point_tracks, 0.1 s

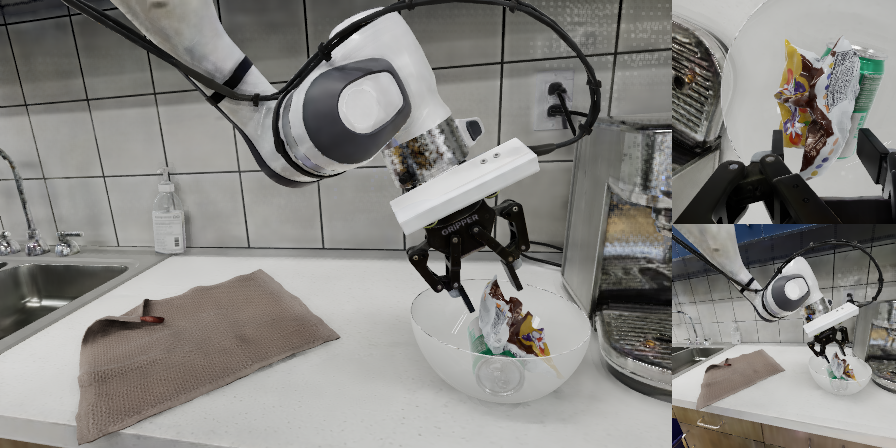R 190 84 503, 48 85 22, -88 46 14, 57. Camera 333, -6 -96 -26
0: (450.3, 208.3, 0.477)
1: (521.4, 279.0, 0.497)
2: (462.3, 306.5, 0.508)

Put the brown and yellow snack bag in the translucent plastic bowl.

0: (438.7, 188.7, 0.471)
1: (511.1, 261.0, 0.491)
2: (451.4, 289.3, 0.502)
